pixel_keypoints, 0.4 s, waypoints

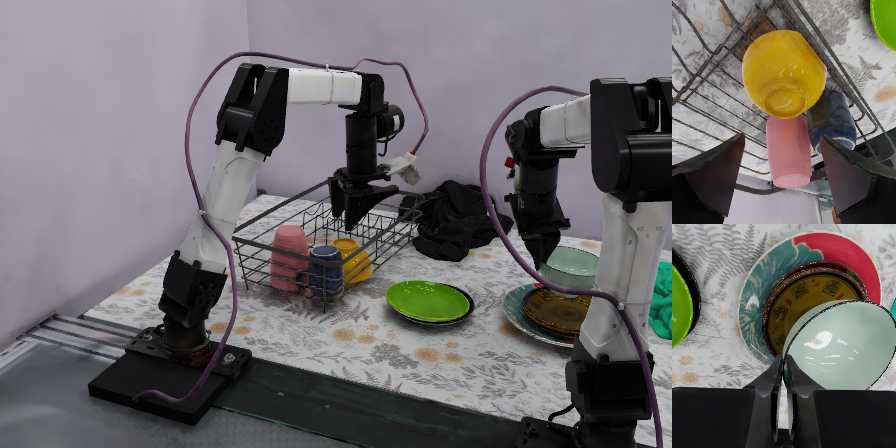R 340 60 1041, 18 69 70, 98 -13 -12, 4. L 19 -12 1192, 4 93 37, 32 34 -89, 72. Camera 579, 0 -92 -38

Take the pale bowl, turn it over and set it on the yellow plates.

R709482497703559494714557495 L509399500519501501503477501
